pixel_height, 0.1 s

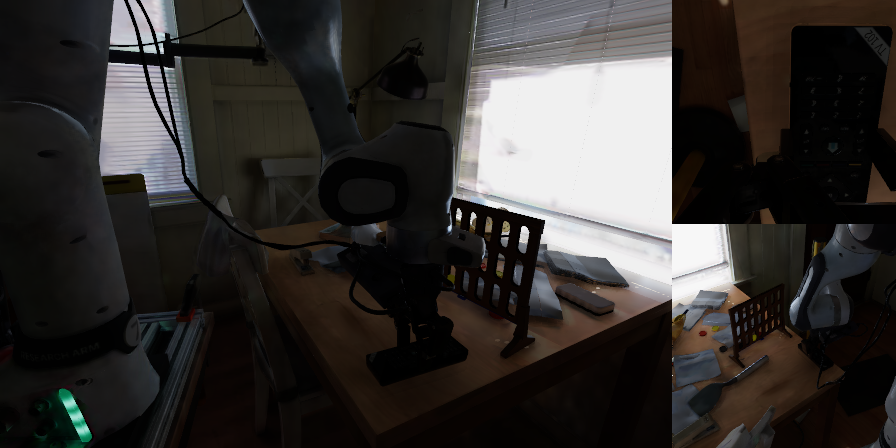R 121 366 463, 3 100 0, -37 1 93, 54. Camera 422, 0 31 95, 100 0 0

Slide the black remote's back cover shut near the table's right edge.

R421363045499493503460
